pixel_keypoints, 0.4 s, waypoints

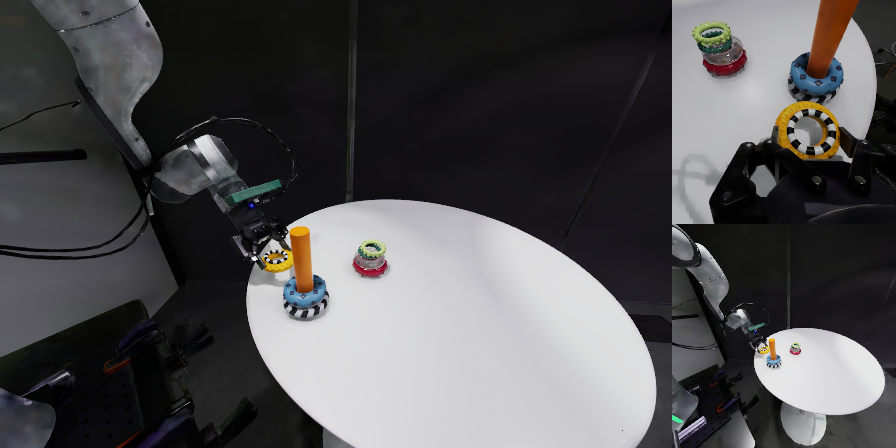R -152 91 616, 58 82 -2, -59 40 -71, 79. Camera 428, -2 -88 -48

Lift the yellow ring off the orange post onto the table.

R420514542456556530433581552
